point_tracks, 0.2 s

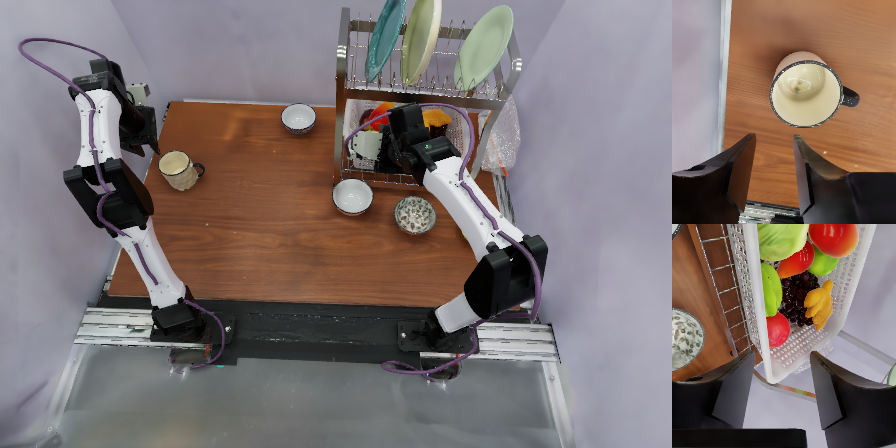R 172 -183 860, -6 -28 96, 10 -96 -27, 53. L -501 -200 937, -12 15 98, 98 -14 14, 35. Camera 916, 2 -46 -89
0: (420.1, 154.0, 0.745)
1: (403.6, 164.6, 0.870)
2: (408.0, 134.5, 0.850)
10: (128.2, 131.2, 0.819)
11: (159.8, 148.4, 0.941)
12: (138.4, 150.5, 0.933)

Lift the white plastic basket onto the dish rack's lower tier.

0: (419.7, 165.3, 0.745)
1: (404.2, 180.8, 0.869)
2: (407.9, 151.0, 0.858)
10: (128.2, 131.2, 0.819)
11: (159.7, 148.3, 0.940)
12: (138.3, 150.5, 0.933)
